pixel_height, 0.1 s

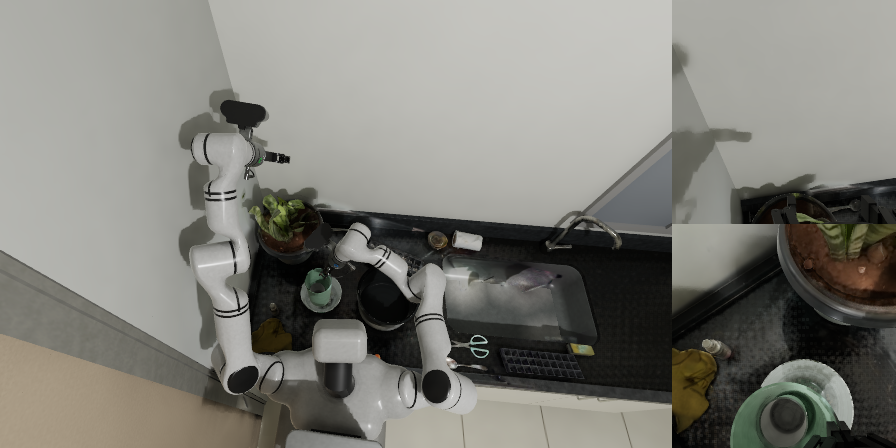R -14 1132 474, -24 96 11, 60 6 79, 3. L -155 759 649, 15 78 61, 97 -1 -23, 62. Camera 1358, 1 86 50, 100 -2 0

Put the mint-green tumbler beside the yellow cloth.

R325275232500496500497
